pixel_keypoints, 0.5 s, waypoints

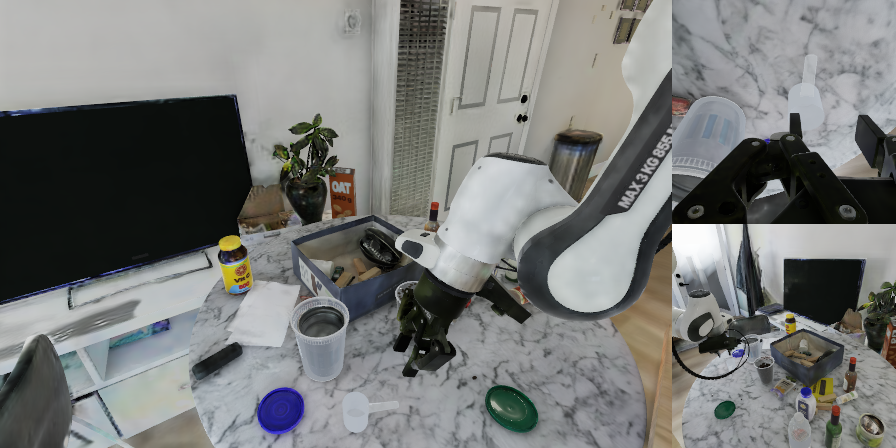R 114 218 526, -31 87 39, 13 45 -88, 45. Camera 589, -3 -89 -46

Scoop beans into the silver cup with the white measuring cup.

done
